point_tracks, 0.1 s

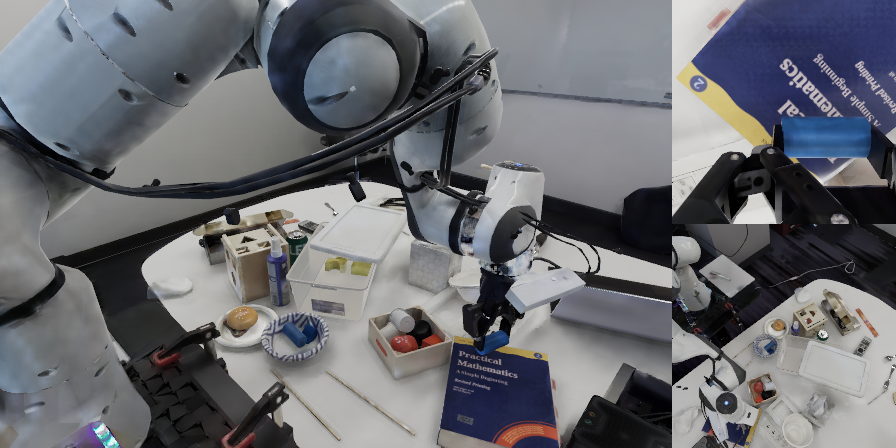R 298 222 773, 5 91 42, -91 21 -36, 60. Camera 649, -2 -90 -44
0: (499.5, 287.1, 0.723)
1: (507.6, 333.5, 0.788)
2: (475.3, 346.8, 0.759)

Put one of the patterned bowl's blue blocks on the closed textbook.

0: (496.2, 303.2, 0.743)
1: (494.3, 349.2, 0.804)
2: (478.7, 356.0, 0.789)
